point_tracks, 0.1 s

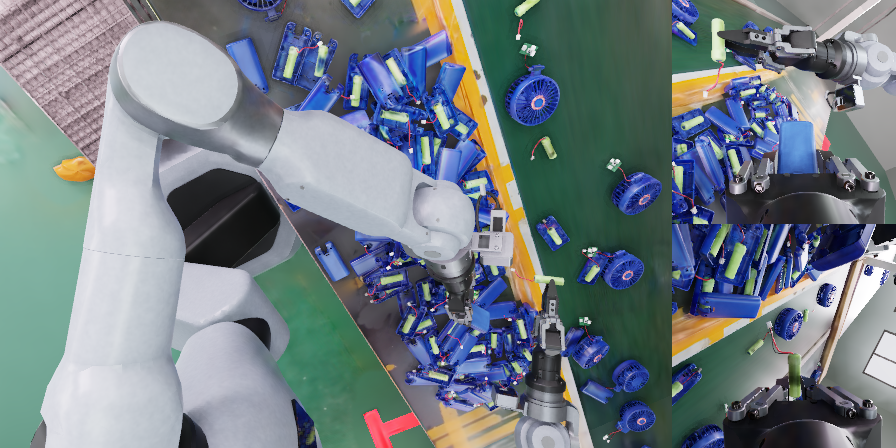R 394 111 786, 3 -100 -6, -24 5 -97, 14. L 242 162 781, 37 58 73, -25 82 -52, 42. Camera 753, 16 46 -87
0: (547.1, 348.9, 0.792)
1: (548.8, 282.9, 0.802)
2: (553.4, 286.3, 0.769)
10: (458.0, 281.3, 0.694)
11: (467.2, 329.1, 0.765)
12: (470.2, 297.5, 0.798)

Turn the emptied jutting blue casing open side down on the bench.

0: (572.9, 330.1, 0.767)
1: (565.9, 263.6, 0.799)
2: (567.9, 262.4, 0.781)
10: (438.6, 304.1, 0.724)
11: (439.5, 330.6, 0.820)
12: (443.2, 321.2, 0.827)
